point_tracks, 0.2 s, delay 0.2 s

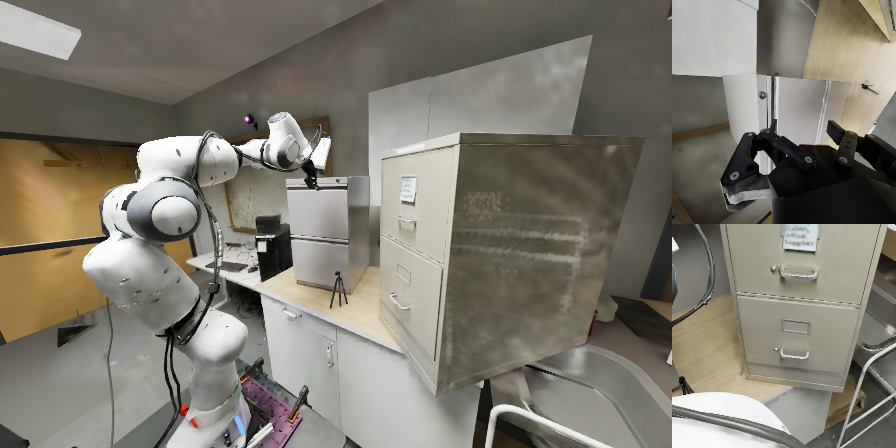R -70 -194 934, 34 44 83, -20 90 -40, 82. Camera 686, -4 -97 -23
0: (309.2, 164.5, 0.834)
1: (323.3, 173.6, 0.954)
2: (318.4, 191.4, 0.913)

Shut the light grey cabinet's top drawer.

done
